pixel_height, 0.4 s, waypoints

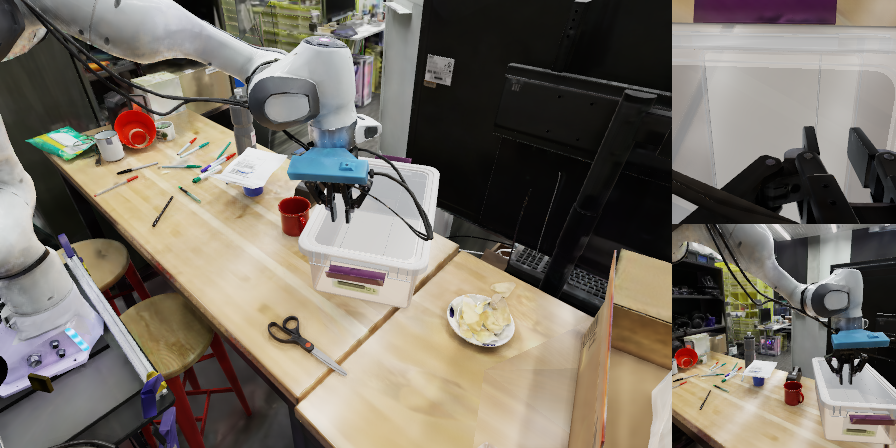R 10 489 654, 8 100 -1, -96 8 26, 27. Camera 699, 0 62 79, 100 0 0

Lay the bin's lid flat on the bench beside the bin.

R330195209496500492517
